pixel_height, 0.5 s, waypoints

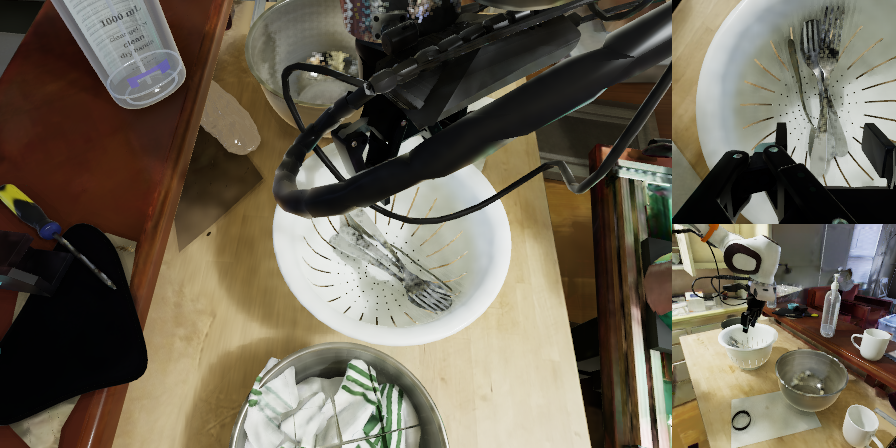R 75 376 241, 15 95 -26, -85 -1 -53, 59. Camera 579, 0 89 45, 100 0 0

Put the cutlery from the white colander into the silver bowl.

R389244102500503499487
